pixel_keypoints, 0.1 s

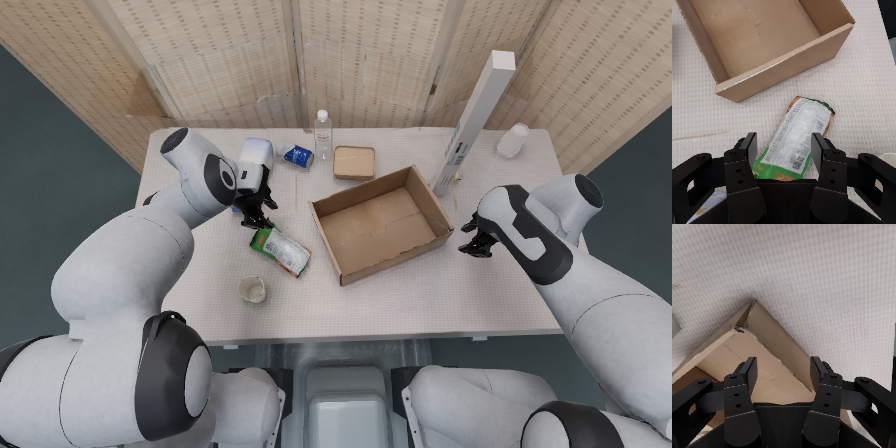R 336 37 911, -33 29 90, -26 88 -39, 48. L -175 -24 939, 41 42 81, -11 91 -41, 48. Camera 1062, -1 -40 -92

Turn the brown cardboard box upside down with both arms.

R669500542634502534630535534 L414444557439493546445461545
